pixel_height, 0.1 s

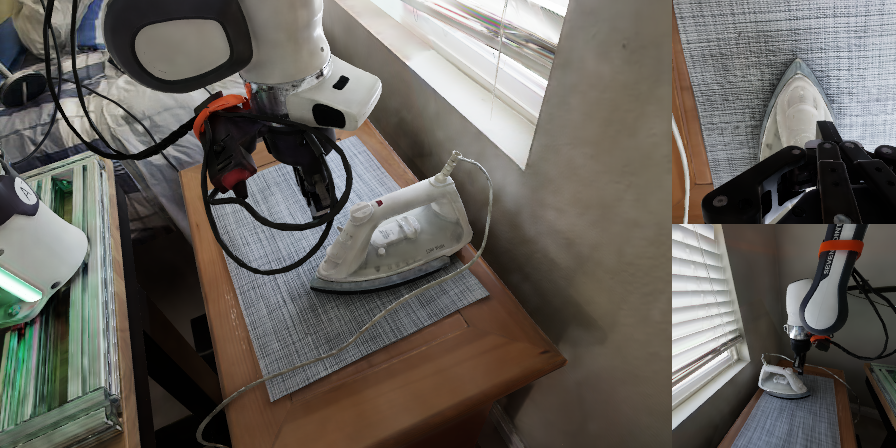R -76 400 377, -1 100 0, -35 -1 94, 0. Camera 538, -10 74 66, 99 13 0

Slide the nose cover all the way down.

R316221134500498499501
